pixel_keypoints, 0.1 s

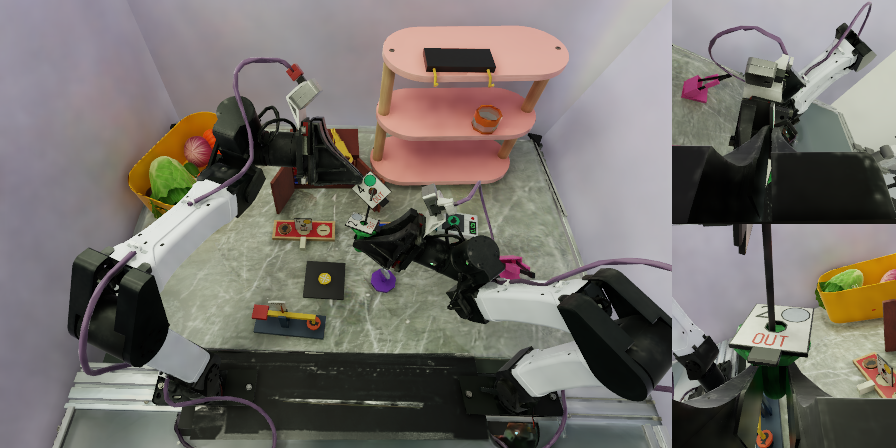R 47 27 701, -91 -40 -8, 19 -60 77, 18. L 31 -81 624, 99 7 -11, -13 39 -91, 2. Camera 846, 1 -55 -83

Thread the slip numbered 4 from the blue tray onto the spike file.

R584560500525526510526516490 L448422501518430504519425496
